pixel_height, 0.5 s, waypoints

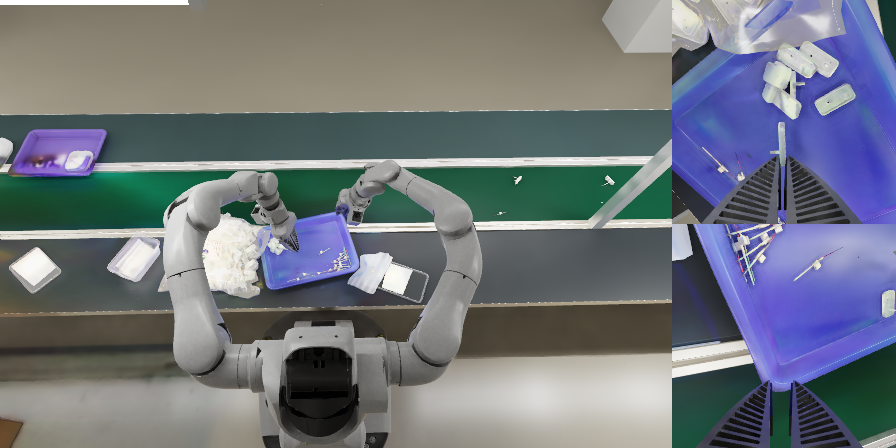R 40 1237 826, -26 93 26, -96 -28 3, 19. L -131 1271 693, 26 95 -15, 34 5 94, 5. Camera 1326, 1 85 53, 100 -1 0

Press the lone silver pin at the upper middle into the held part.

R333230080467551488499 L292243070478433488495
